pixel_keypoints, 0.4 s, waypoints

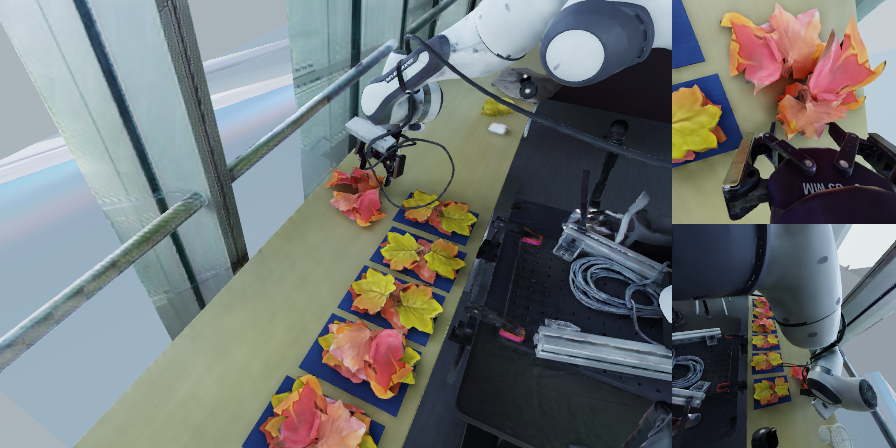R 107 -129 1114, -16 75 64, -71 -54 45, 90. Camera 682, 0 -73 -68

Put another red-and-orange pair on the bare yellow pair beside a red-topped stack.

R549375501555447501524415504
